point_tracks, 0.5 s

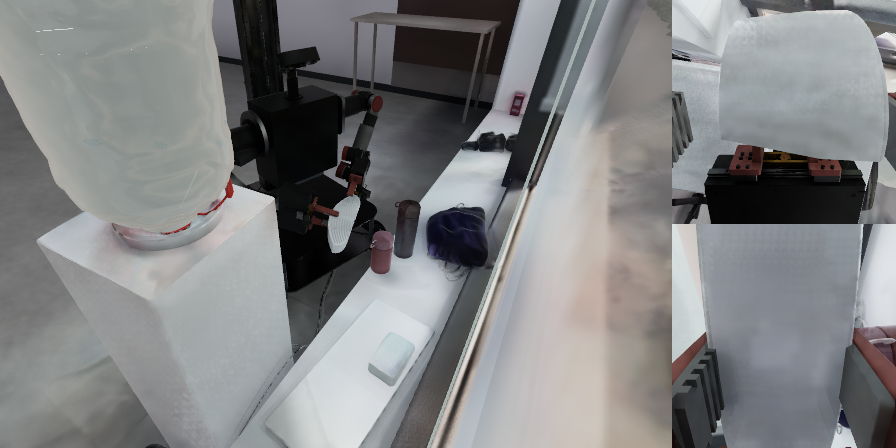R -9 -13 1028, 95 28 -11, -14 75 65, 36. L 39 -64 1099, -25 61 -75, 14 -74 -65, 70. Camera 1239, 0 -80 -60
0: (293.5, 208.0, 1.041)
1: (334.3, 211.9, 1.010)
2: (331.8, 226.6, 1.046)
10: (356.7, 182.5, 1.189)
11: (351.0, 191.4, 1.069)
12: (346.3, 214.4, 1.128)

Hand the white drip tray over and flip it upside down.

0: (293.7, 207.7, 1.042)
1: (334.1, 214.2, 1.017)
2: (332.5, 223.4, 1.040)
10: (357.0, 182.3, 1.188)
11: (349.7, 197.7, 1.085)
12: (347.6, 207.9, 1.111)
